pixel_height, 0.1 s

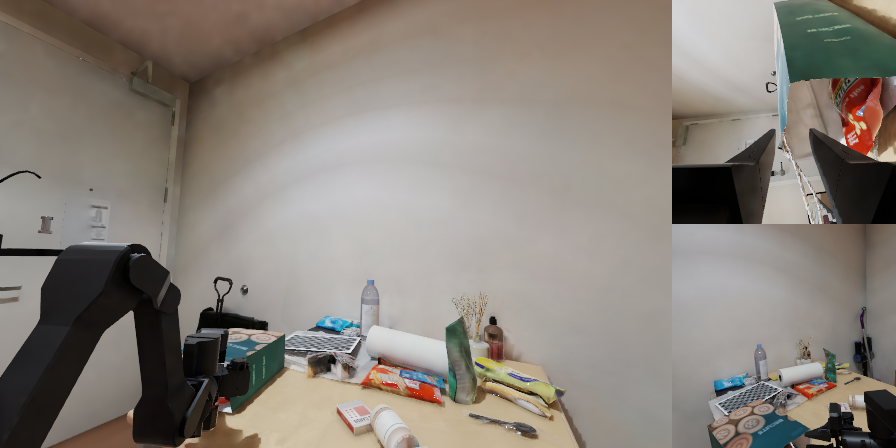R -278 271 647, -28 8 96, -4 99 -10, 30. Camera 387, 0 -10 100, 100 -3 0

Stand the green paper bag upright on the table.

R214365115501500500499
